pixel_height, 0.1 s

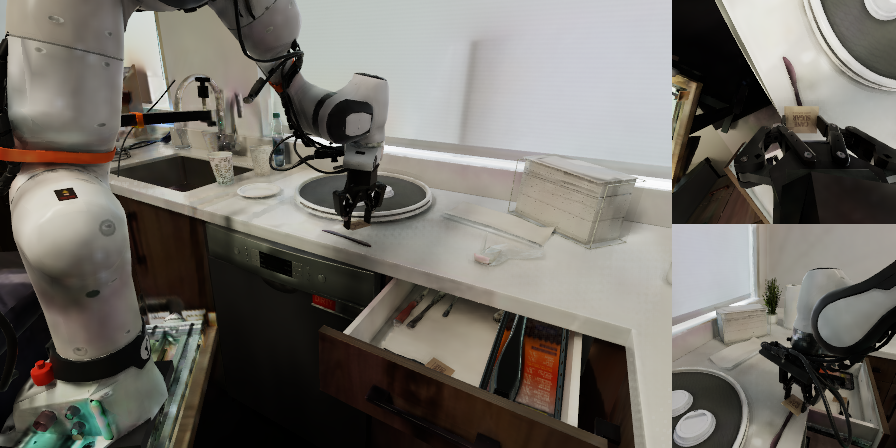R 52 373 880, -6 99 12, 85 -1 53, 57. Camera 432, 0 39 92, 100 0 0

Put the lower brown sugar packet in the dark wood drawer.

R365227066502490503461
